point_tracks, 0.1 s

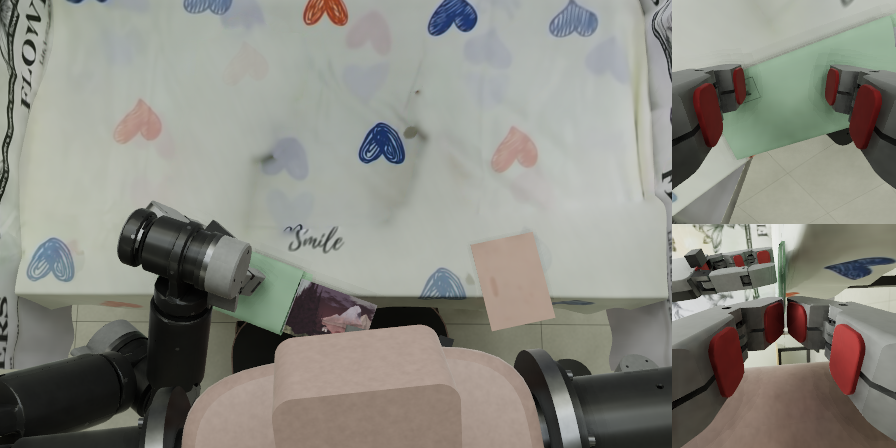R 14 175 1148, -95 -27 16, 9 24 97, 12. L -168 57 1163, 8 10 99, 74 66 -12, 90. Camera 1173, 0 -19 -98
0: (419.4, 359.4, 1.130)
1: (344.3, 335.1, 1.133)
2: (345.9, 337.1, 1.164)
10: (211.1, 255.4, 1.044)
11: (254.9, 283.1, 1.156)
12: (204.8, 236.8, 1.170)

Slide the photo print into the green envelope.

0: (417.3, 358.6, 1.130)
1: (342.2, 334.3, 1.133)
2: (343.8, 336.2, 1.164)
10: (211.1, 255.5, 1.044)
11: (254.9, 283.0, 1.156)
12: (204.9, 237.0, 1.170)
